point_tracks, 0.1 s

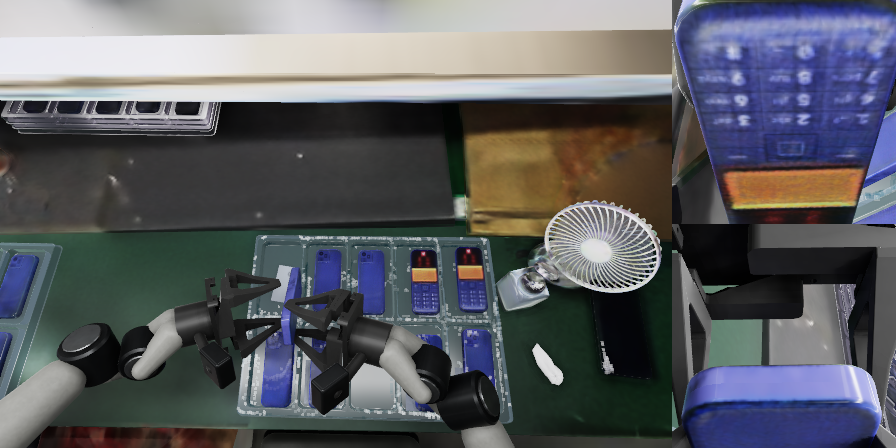R -58 135 558, -93 -17 33, -1 -88 -48, 51. L -91 119 589, 94 -18 29, 2 88 48, 71. Camera 772, -3 -39 -92
0: (377.2, 343.0, 0.519)
1: (296.2, 338.9, 0.575)
2: (293.3, 300.2, 0.541)
10: (189.9, 324.7, 0.554)
11: (277.5, 327.3, 0.610)
12: (271.7, 279.4, 0.567)

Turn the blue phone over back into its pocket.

0: (371.8, 331.0, 0.519)
1: (297.1, 328.0, 0.585)
2: (288.7, 297.2, 0.554)
10: (155.0, 335.9, 0.545)
11: (247.5, 331.7, 0.604)
12: (235.5, 283.3, 0.560)
